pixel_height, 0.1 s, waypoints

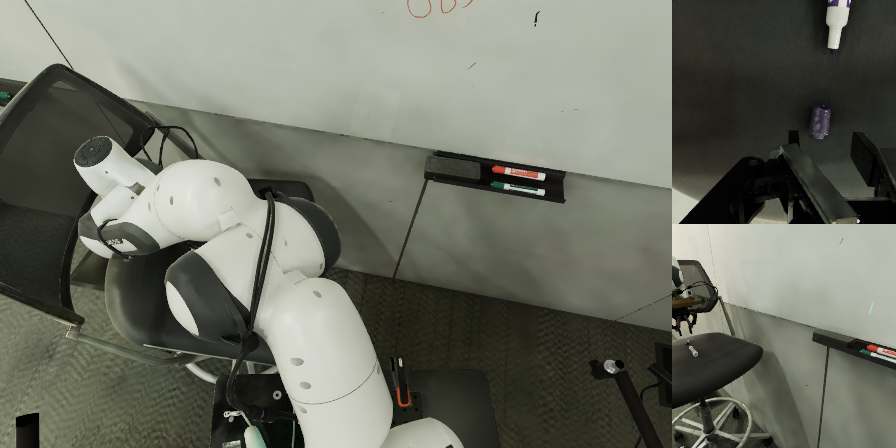R -424 974 472, -1 100 3, -21 2 -98, 40. Camera 1009, 0 89 45, 100 0 0

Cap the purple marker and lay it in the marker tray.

R155232035497505499499
